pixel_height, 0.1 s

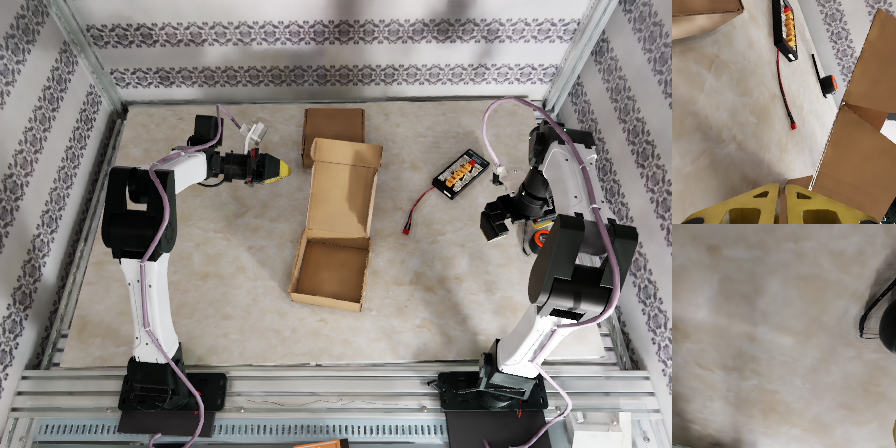R 345 838 468, -2 100 -6, 95 4 30, 92. L -125 851 628, 96 26 7, 27 -88 -39, 0. Camera 966, -1 87 50, 100 2 0

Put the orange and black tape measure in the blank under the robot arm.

R533224125506529497501 L286172115
